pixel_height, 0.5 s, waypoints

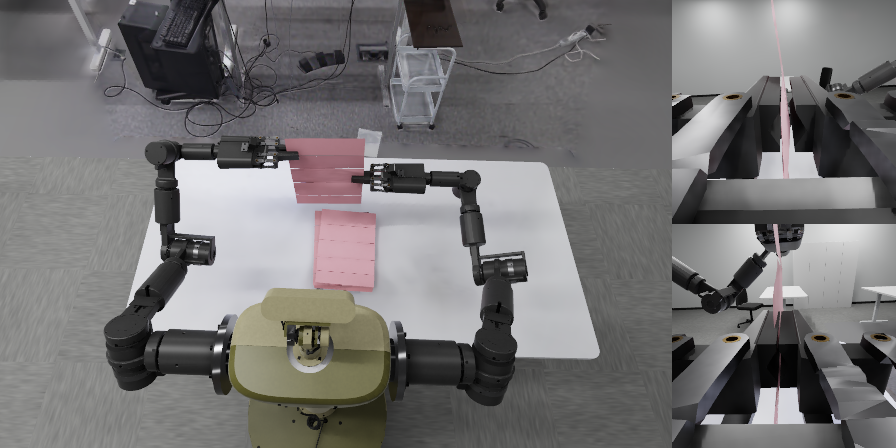R 79 984 671, -100 2 2, 2 2 100, 1. L -98 871 671, 100 -6 -4, -4 4 -100, 6. Camera 1379, 2 89 46, 100 -2 0

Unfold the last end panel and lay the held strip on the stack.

R357175402500500501499 L294153509501499500535
